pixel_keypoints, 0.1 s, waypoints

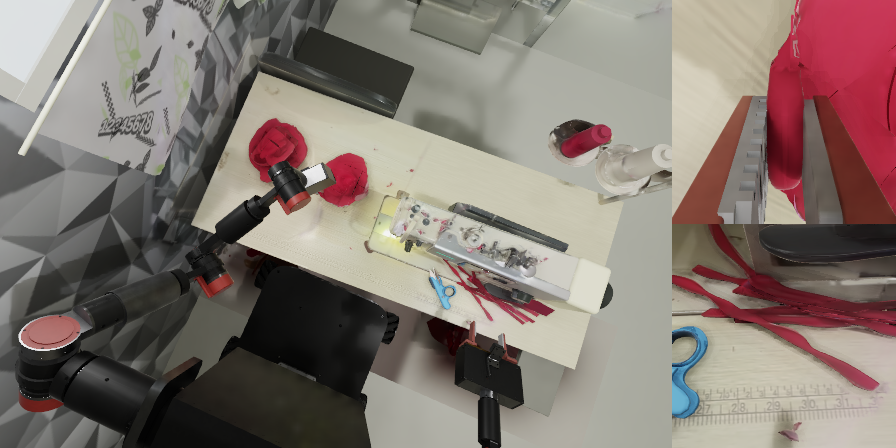R 385 278 876, 30 -63 72, 92 38 -4, 70. L -52 -100 1018, 23 4 97, 90 -39 -20, 9. Camera 1044, 0 -13 -99

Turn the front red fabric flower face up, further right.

R651729500 L468444516484451515477454514
